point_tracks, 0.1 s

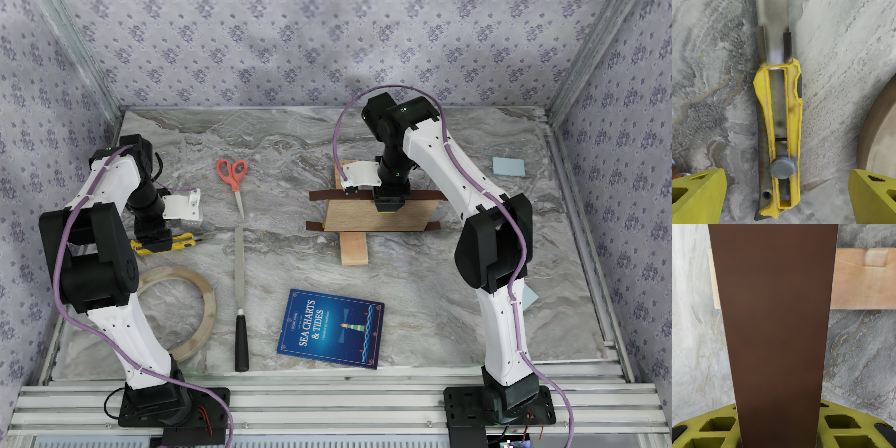R 97 -48 975, -11 51 86, -7 -86 50, 22. L -369 17 1028, 0 50 87, 19 85 -49, 60. Camera 971, 0 -49 -87
0: (396.2, 164.5, 0.873)
1: (384.7, 209.2, 0.965)
2: (382.3, 192.0, 0.986)
10: (145.0, 201.5, 0.924)
11: (164.7, 248.0, 1.008)
12: (164.3, 216.0, 1.048)

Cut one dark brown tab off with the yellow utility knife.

0: (396.2, 164.5, 0.873)
1: (384.0, 204.6, 0.970)
2: (382.9, 196.4, 0.980)
